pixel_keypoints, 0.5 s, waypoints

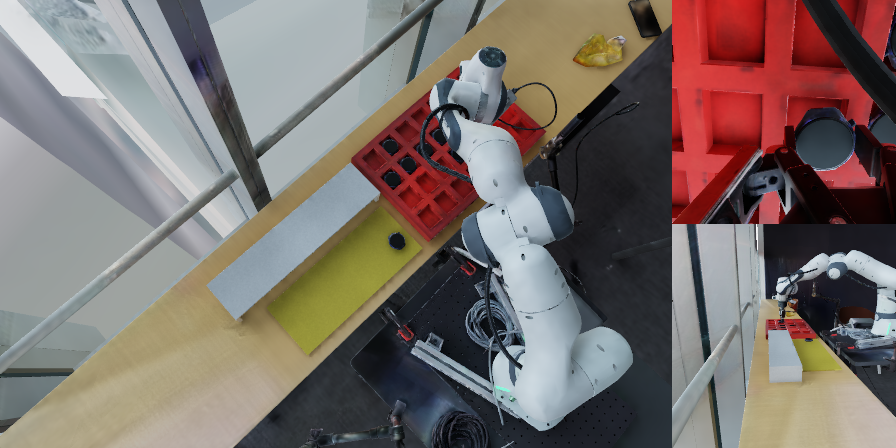R 379 -323 1553, 0 26 97, -69 70 -19, 48. Camera 1466, 1 -28 -96

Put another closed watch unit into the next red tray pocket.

R632314504625340501619348506
